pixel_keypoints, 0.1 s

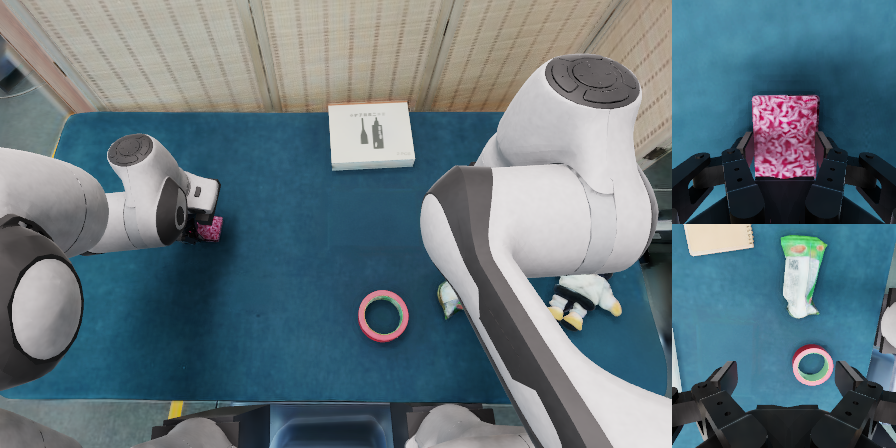R 205 12 613, 2 38 92, 7 92 -38, 85. L -314 2 925, 1 36 93, -10 93 -36, 53. Camera 882, -2 -36 -93

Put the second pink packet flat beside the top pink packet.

L345472497364512505367493489
